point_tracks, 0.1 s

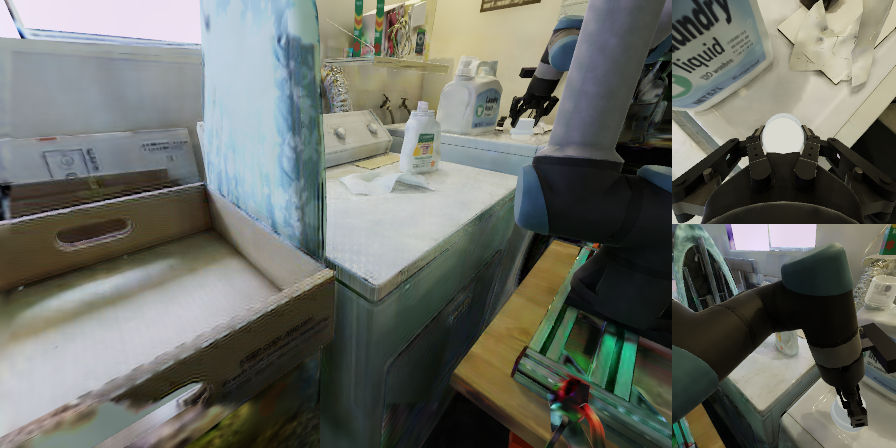R 667 -358 958, 4 68 73, 100 2 -6, 55. Camera 254, -1 -89 -45
0: (541.6, 87.4, 0.870)
1: (513.1, 123.1, 0.960)
2: (534.9, 122.9, 0.955)

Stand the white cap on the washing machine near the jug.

0: (541.6, 87.4, 0.870)
1: (517.9, 123.1, 0.959)
2: (530.1, 123.0, 0.956)
